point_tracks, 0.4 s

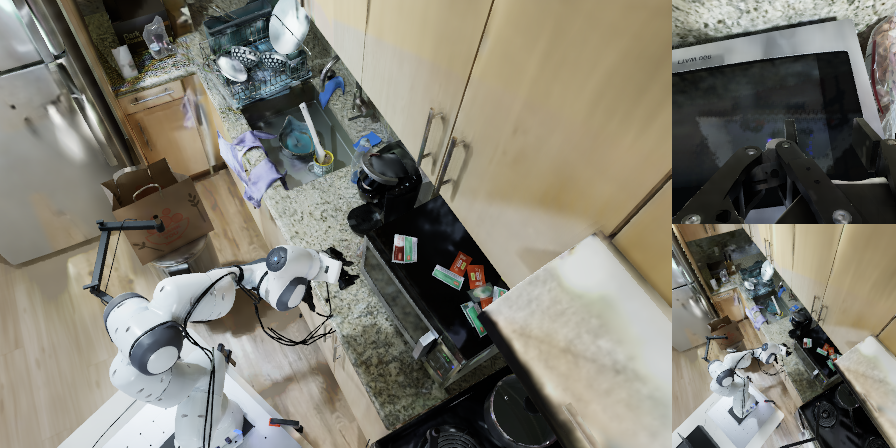R 52 145 1584, 60 17 78, -36 -82 45, 45. Camera 1654, 2 -52 -85
0: (329.1, 266.9, 1.490)
1: (356.8, 280.1, 1.569)
2: (349.0, 262.0, 1.598)

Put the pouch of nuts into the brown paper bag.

0: (316.8, 255.0, 1.537)
1: (348.6, 267.5, 1.604)
2: (340.0, 247.6, 1.640)
